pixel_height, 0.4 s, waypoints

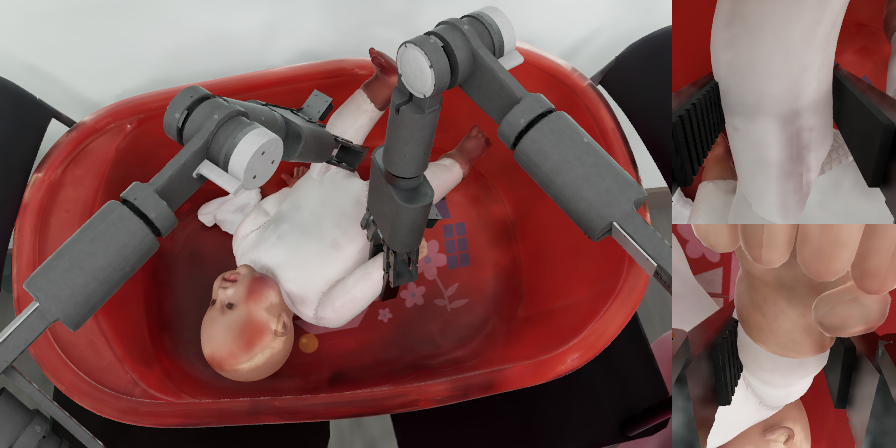R 58 919 342, -6 97 -25, 36 -21 -91, 30. L 10 907 527, 43 81 39, 79 -13 -60, 50. Camera 1104, 0 91 41, 100 0 0

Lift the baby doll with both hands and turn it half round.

R374289167501512499489 L345150182503508497460
